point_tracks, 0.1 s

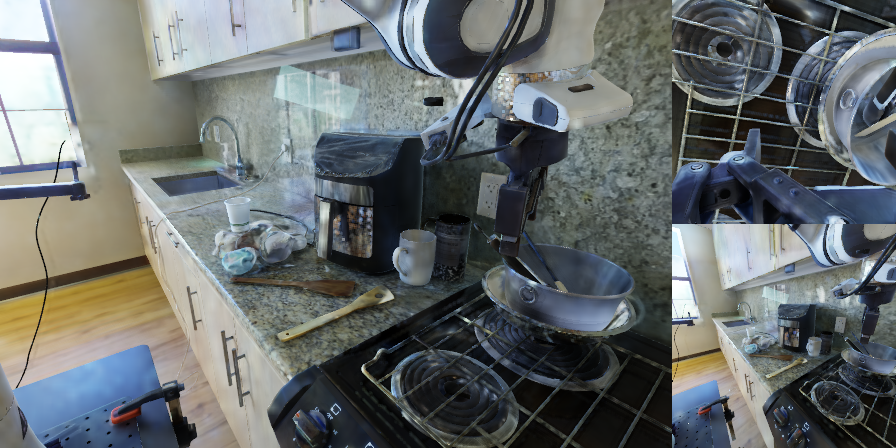R 247 16 464, 16 84 51, 60 -49 63, 89. Camera 443, -1 -94 -34
0: (529.1, 152.2, 0.403)
1: (506.1, 258.2, 0.430)
2: (527.4, 216.8, 0.498)

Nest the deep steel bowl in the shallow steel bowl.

0: (529.5, 152.3, 0.404)
1: (506.5, 258.5, 0.429)
2: (527.4, 217.7, 0.499)
